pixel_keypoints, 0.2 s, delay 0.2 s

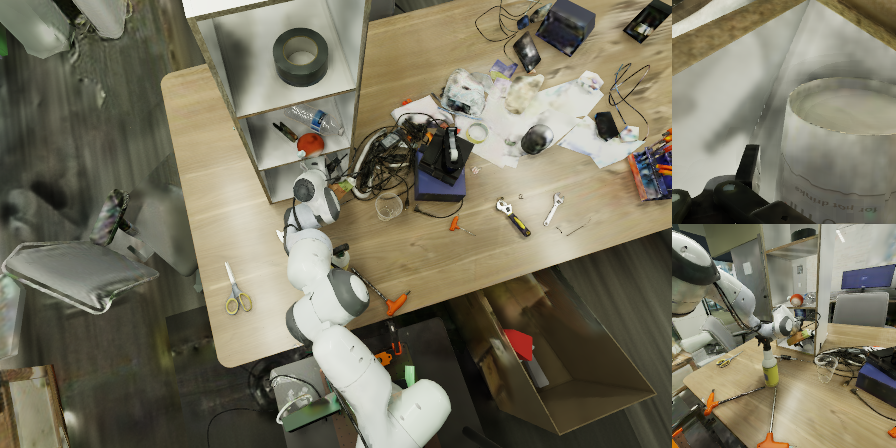R -31 -197 1493, 20 -29 93, -69 64 35, 80. Camera 1427, 2 -27 -96

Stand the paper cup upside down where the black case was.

R484431500500410501484434498
